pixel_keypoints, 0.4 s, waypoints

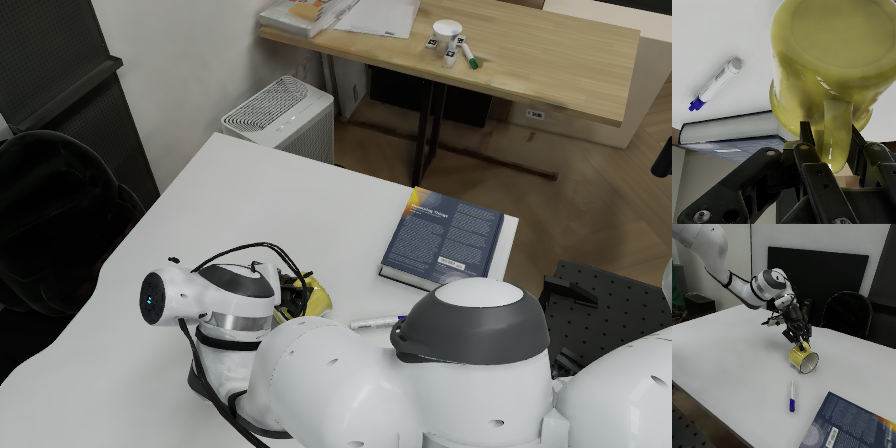R -63 117 1029, 53 5 85, -70 -54 47, 27. Camera 962, 0 -65 -76

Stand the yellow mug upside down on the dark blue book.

R420598503471595503456576499
